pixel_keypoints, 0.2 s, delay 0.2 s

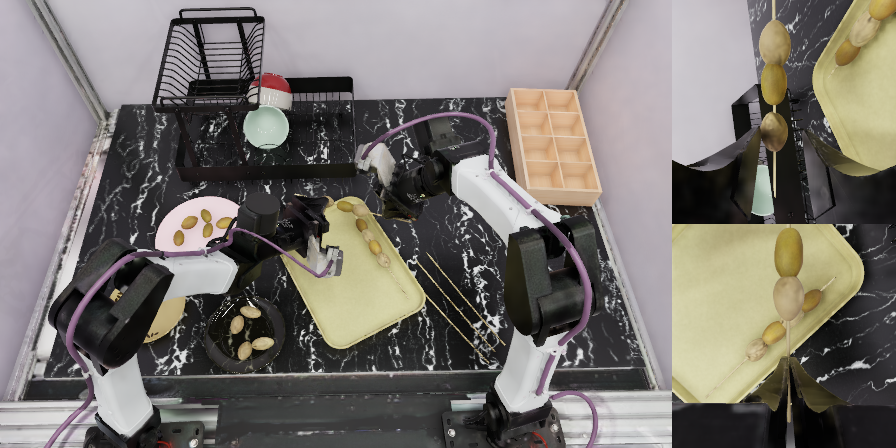R 96 -22 985, -63 24 74, 26 -83 50, 2. L -26 -26 997, 78 -27 57, -12 83 55, 34. Camera 956, -1 -53 -85

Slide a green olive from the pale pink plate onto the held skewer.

R598458501548488501550478498 L407530472449522494446482510
